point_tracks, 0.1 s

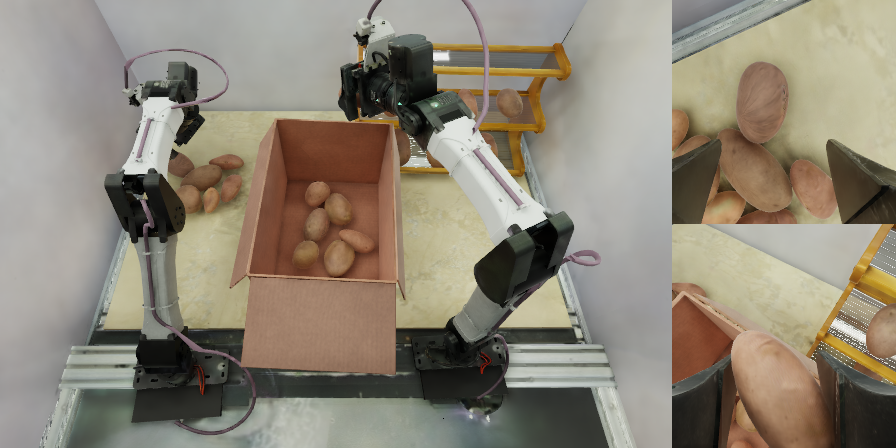R 40 -265 741, -50 -51 70, 85 -45 28, 61. L -418 -215 956, -60 10 80, 41 -81 41, 84. Camera 859, 1 -48 -88
0: (390.7, 112.3, 0.657)
1: (338.7, 102.0, 0.730)
2: (371.5, 88.3, 0.753)
10: (190.8, 128.8, 0.860)
11: (189.7, 128.9, 0.977)
12: (166.3, 157.3, 0.934)

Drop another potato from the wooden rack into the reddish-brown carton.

0: (391.2, 108.2, 0.647)
1: (346.1, 92.2, 0.721)
2: (362.5, 85.4, 0.733)
10: (193.6, 135.8, 0.882)
11: (193.2, 138.2, 1.002)
12: (170.0, 165.5, 0.954)
